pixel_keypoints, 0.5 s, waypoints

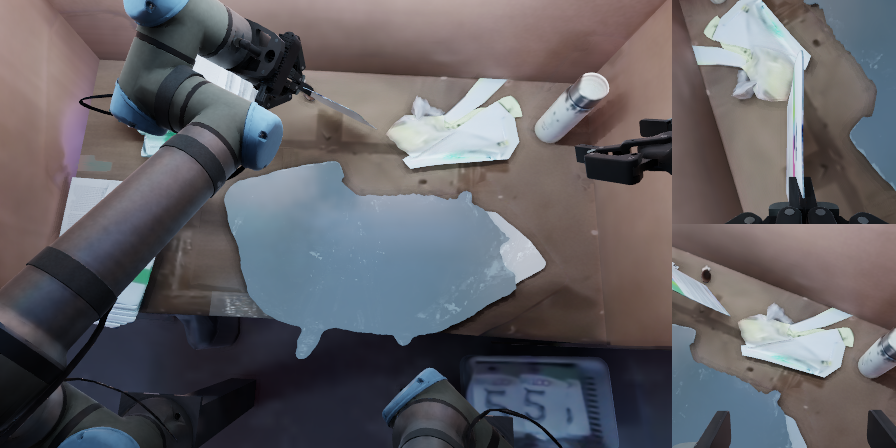R 344 -105 540, -19 -28 94, 93 -36 8, 87. L -57 -241 767, 53 11 84, -43 89 15, 2. Camera 922, -2 -26 -97

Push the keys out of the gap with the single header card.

R830383547709390538782348537 L379403487437423477441412472
